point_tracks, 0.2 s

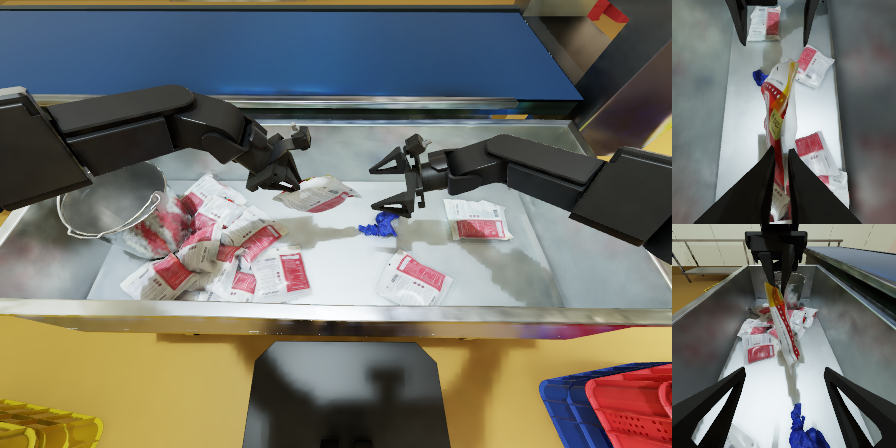R 83 -76 530, -93 16 32, 3 -87 50, 90. L -78 -75 511, 57 42 71, -2 87 -49, 12. Base. Camera 682, -1 -50 -87
0: (437.1, 175.0, 0.491)
1: (377.4, 209.8, 0.502)
2: (374.6, 167.8, 0.557)
10: (248.4, 149.3, 0.426)
11: (296.3, 193.1, 0.503)
12: (297.8, 180.2, 0.519)
base: (0.000, 0.000, 0.000)

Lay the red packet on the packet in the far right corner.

0: (428.7, 175.9, 0.496)
1: (369.6, 210.1, 0.507)
2: (367.7, 168.4, 0.562)
10: (248.1, 148.6, 0.425)
11: (296.4, 190.1, 0.505)
12: (297.4, 182.1, 0.515)
base: (0.000, 0.000, -0.001)
